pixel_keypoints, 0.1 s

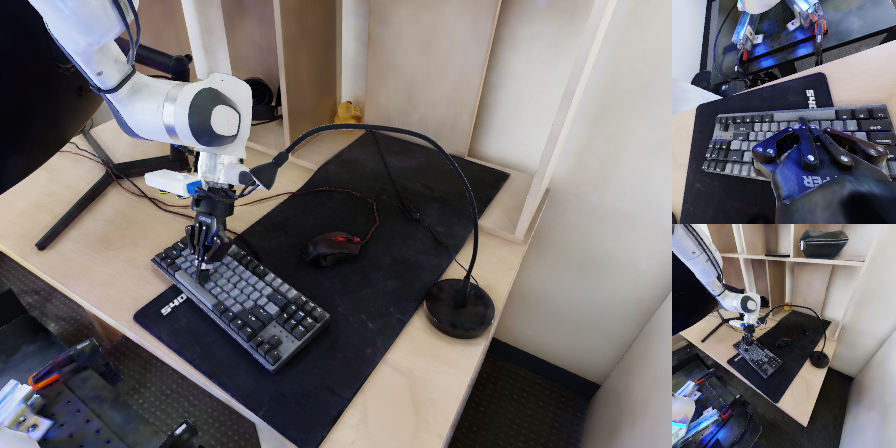R -240 93 789, -17 98 9, -71 -19 68, 0. Camera 609, 0 -76 -65

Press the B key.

R380448476374551472367545477
